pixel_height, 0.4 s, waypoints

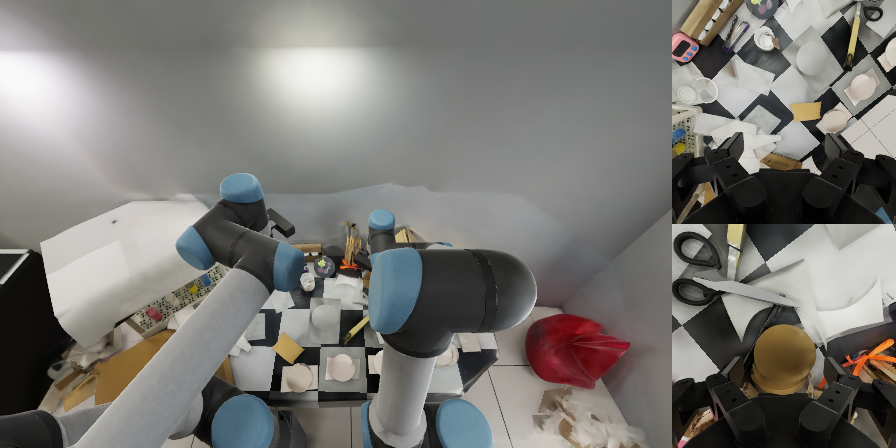R 125 908 584, 1 100 -1, -82 1 57, 85. L -190 661 433, 0 100 -3, 72 -3 -69, 85. Camera 962, -1 74 68, 100 1 0

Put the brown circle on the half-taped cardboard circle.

R372278097502494500501 L268274301
